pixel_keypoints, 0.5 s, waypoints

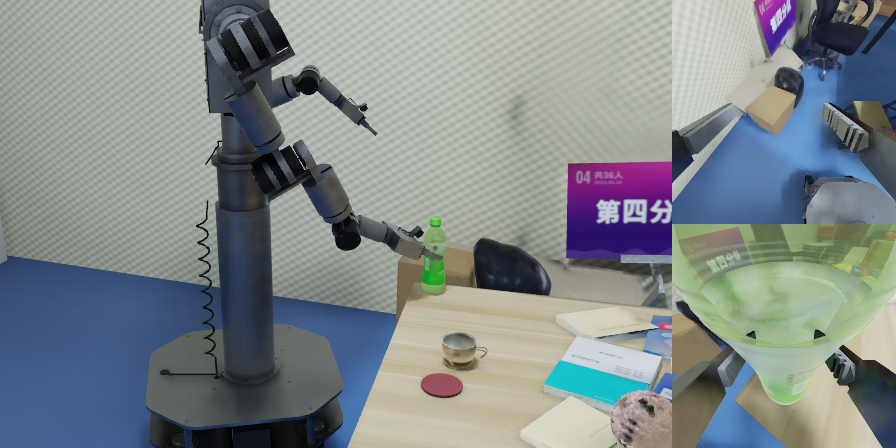R 271 81 2112, 87 33 38, 28 32 -91, 50. L 122 -330 2659, 72 59 36, 20 32 -93, 78. Base. Camera 916, 0 -94 -34

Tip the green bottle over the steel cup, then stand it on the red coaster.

R565488486599504482606513488 L510326500538364500531355500
